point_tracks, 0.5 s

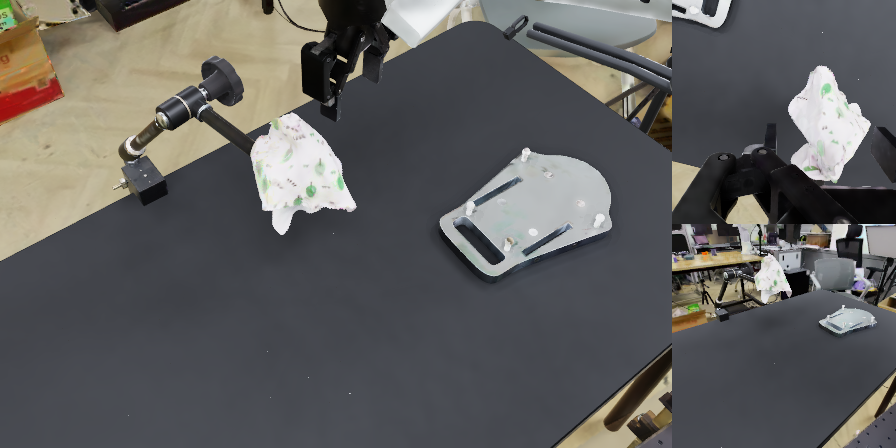R 17 -140 767, -2 60 80, -60 64 -49, 68. Camera 883, 0 -60 -80
0: (356.8, -1.2, 0.671)
1: (375.4, 72.3, 0.789)
2: (327.5, 116.9, 0.746)

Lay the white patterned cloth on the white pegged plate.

0: (307.5, -21.7, 0.665)
1: (336.5, 55.8, 0.782)
2: (284.8, 99.3, 0.740)
